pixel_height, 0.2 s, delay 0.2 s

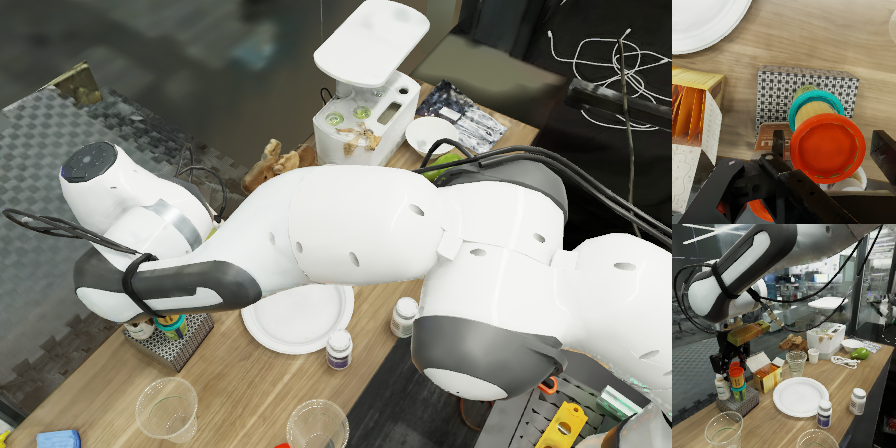R -288 814 440, 0 100 0, -42 0 -91, 61. Camera 978, 0 80 59, 100 0 0

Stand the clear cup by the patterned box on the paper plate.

R163297188499503499499
